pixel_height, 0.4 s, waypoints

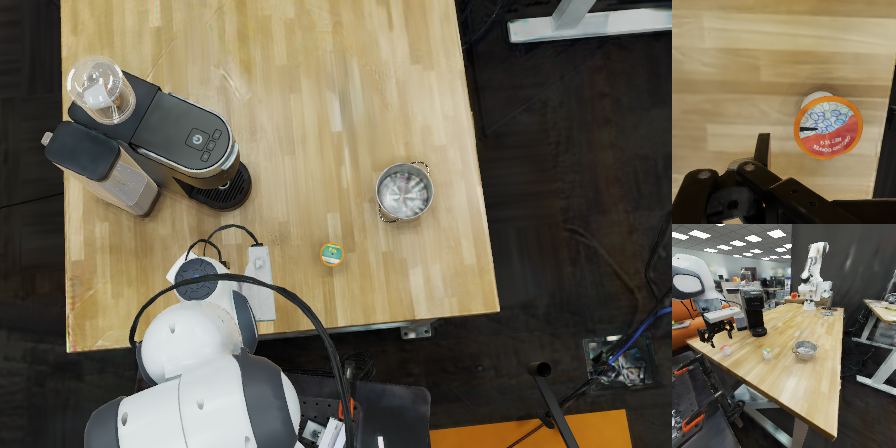R -211 1396 136, 0 100 -1, 12 -1 -99, 89. Camera 1471, 0 98 21, 100 0 0

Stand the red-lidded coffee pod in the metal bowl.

R230306040501500500485
